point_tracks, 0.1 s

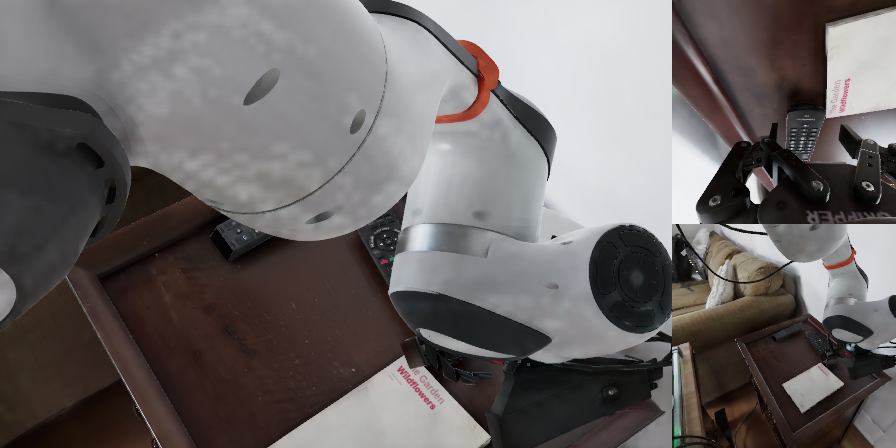R 119 114 851, -20 24 95, -92 30 -26, 75. Camera 784, 0 -63 -78
0: (499.6, 321.9, 0.737)
1: (495.1, 321.5, 0.863)
2: (412.1, 352.9, 0.838)

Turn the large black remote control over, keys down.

0: (492.5, 330.1, 0.747)
1: (492.3, 329.3, 0.873)
2: (409.5, 360.9, 0.850)
